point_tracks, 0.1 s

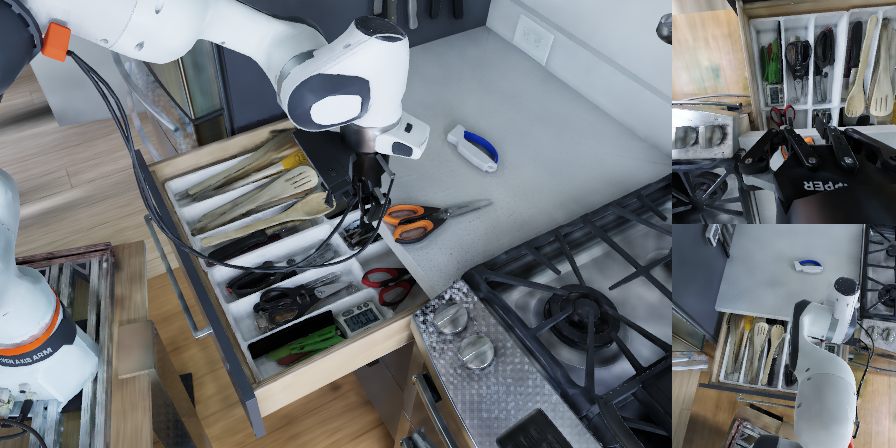R 41 -17 965, -5 69 73, -43 -67 61, 44. Camera 798, 0 -66 -75
0: (365.4, 160.9, 0.878)
1: (368.3, 226.8, 0.945)
2: (351.3, 202.2, 0.984)

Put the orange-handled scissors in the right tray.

0: (394.2, 154.6, 0.896)
1: (395.1, 219.1, 0.965)
2: (379.6, 194.7, 1.005)
